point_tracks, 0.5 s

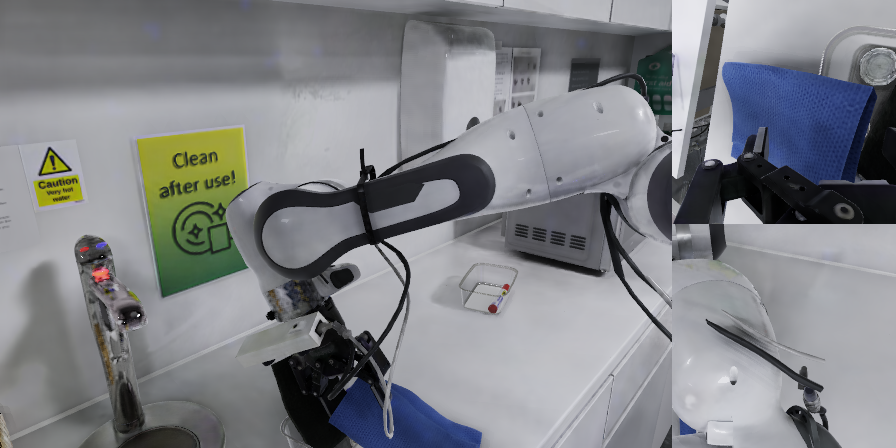R 35 261 641, 47 88 6, -75 36 55, 88. Camera 516, -4 -95 -30
0: (320.9, 336.0, 0.634)
1: (392.7, 404.7, 0.612)
2: (332.4, 415.4, 0.671)

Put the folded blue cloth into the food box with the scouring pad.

0: (328.5, 333.8, 0.630)
1: (400.2, 403.3, 0.610)
2: (337.2, 414.3, 0.666)
